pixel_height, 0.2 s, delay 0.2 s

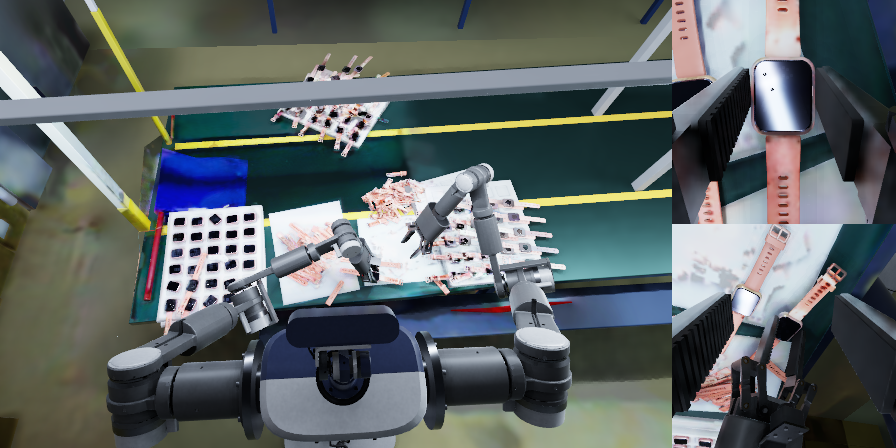R 237 1157 542, -31 94 -14, 37 -1 -93, 54. L 130 1270 492, 36 93 -7, -22 1 -98, 35. Camera 1314, 0 88 48, 100 0 0

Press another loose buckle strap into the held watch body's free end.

R409249156500500500502 L374277023500500501465
